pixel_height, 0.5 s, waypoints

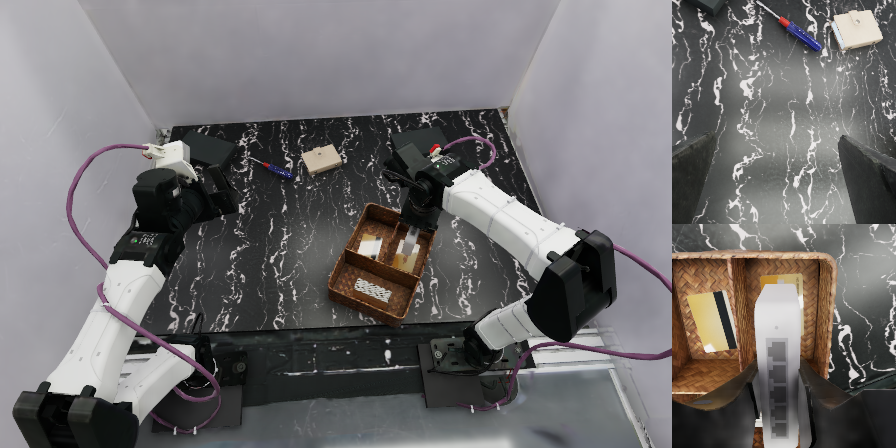R 177 708 425, 19 90 40, 91 -1 -41, 23. L -268 636 455, 7 44 90, 96 -26 5, 91. Camera 868, -1 86 52, 100 1 0

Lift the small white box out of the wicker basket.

R460203154499486501489 L244212211495543520495
